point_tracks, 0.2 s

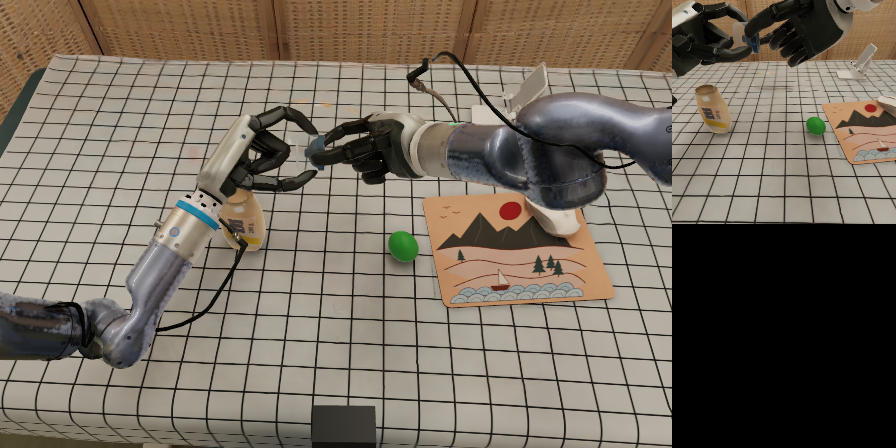R -22 -89 635, -100 0 1, 1 -43 90, 43, tips -15 95 119, -32 132 141, -36 80 97, -44 81 71, -62 81 66. L -30 -88 634, 100 0 -2, 1 -100 7, 43, tips 1 93 124, 19 128 147, 22 76 85, 36 79 71, 53 80 66. Camera 699, -1 -56 -83
0: (414.6, 152.9, 0.633)
1: (317.5, 161.3, 0.606)
2: (319.7, 145.8, 0.663)
3: (-0.015, 0.095, 0.119)
4: (-0.032, 0.132, 0.141)
5: (-0.036, 0.080, 0.097)
6: (-0.044, 0.081, 0.071)
7: (-0.062, 0.081, 0.066)
10: (216.5, 153.2, 0.636)
11: (312.2, 128.4, 0.636)
12: (311.7, 178.4, 0.632)
13: (0.001, 0.093, 0.124)
14: (0.019, 0.128, 0.147)
15: (0.022, 0.076, 0.085)
16: (0.036, 0.079, 0.071)
17: (0.053, 0.080, 0.066)

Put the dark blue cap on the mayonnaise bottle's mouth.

0: (414.8, 152.8, 0.633)
1: (317.3, 163.8, 0.597)
2: (320.2, 143.2, 0.673)
3: (-0.017, 0.092, 0.123)
4: (-0.032, 0.137, 0.142)
10: (216.7, 153.2, 0.636)
11: (312.2, 145.5, 0.635)
12: (312.1, 161.2, 0.634)
